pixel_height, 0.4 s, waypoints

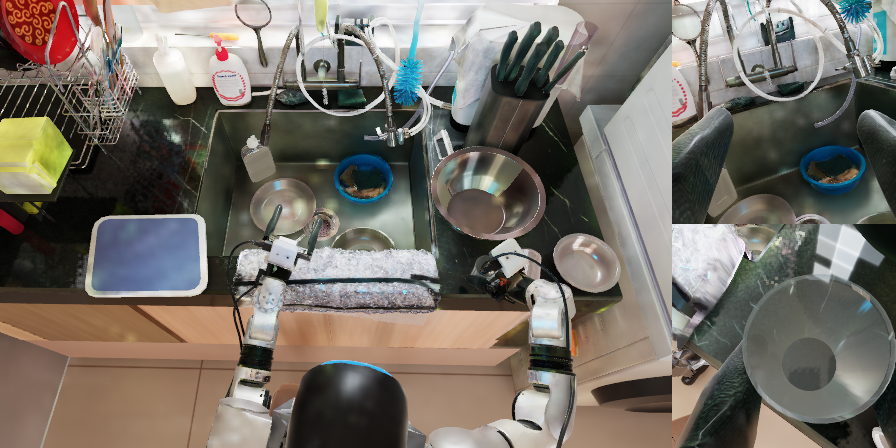R 274 819 334, -42 66 62, 84 2 55, 43. L -98 767 437, 30 -17 94, 94 23 -26, 70. Camera 862, -2 88 48, 100 3 0

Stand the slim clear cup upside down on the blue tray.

R482271043500500500457 L296218123489516501498
